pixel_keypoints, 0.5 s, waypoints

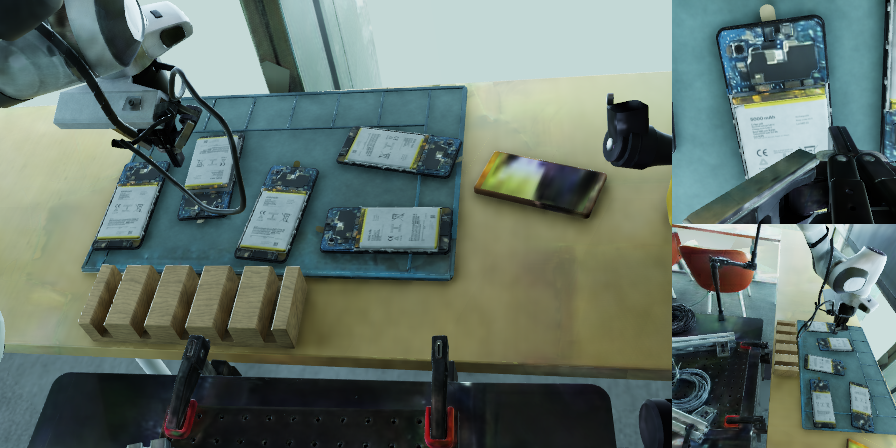R -219 -92 1007, 21 63 75, -96 -2 28, 0. Camera 714, -19 -63 -75

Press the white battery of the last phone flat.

R342297526378394525367394523
